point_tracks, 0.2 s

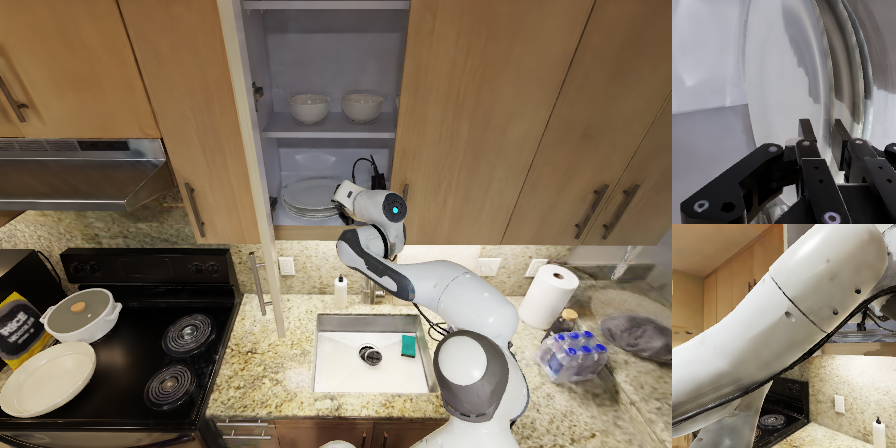R -1 -68 1046, -41 -9 91, 20 96 19, 17. Camera 1273, 0 -82 -57
0: (351.9, 205.0, 0.937)
1: (334.5, 198.2, 1.042)
2: (336.7, 209.0, 1.049)

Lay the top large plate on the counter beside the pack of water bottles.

0: (352.2, 203.8, 0.938)
1: (334.6, 197.1, 1.044)
2: (336.9, 207.9, 1.051)
